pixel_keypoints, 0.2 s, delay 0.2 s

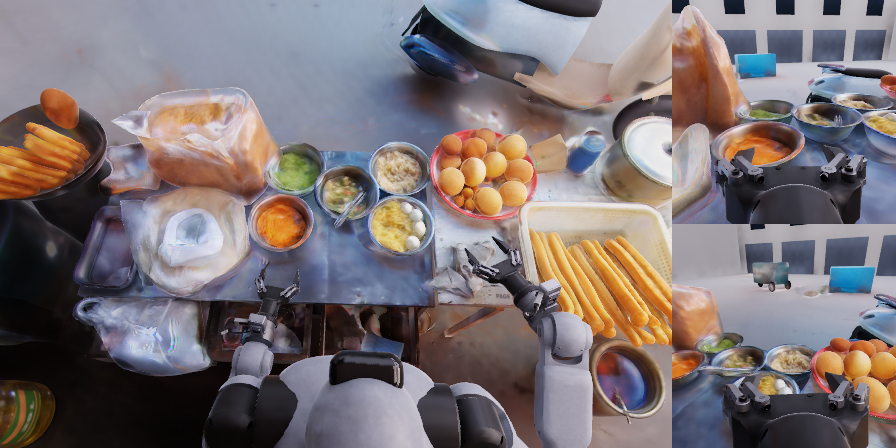R 386 54 1037, -37 -65 67, 92 -35 17, 85. L -159 129 1171, 19 -75 63, 98 17 -9, 90. Camera 1264, 0 -44 -90

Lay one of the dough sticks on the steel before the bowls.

R701548491649528494673500502 L430633478460584479424573479
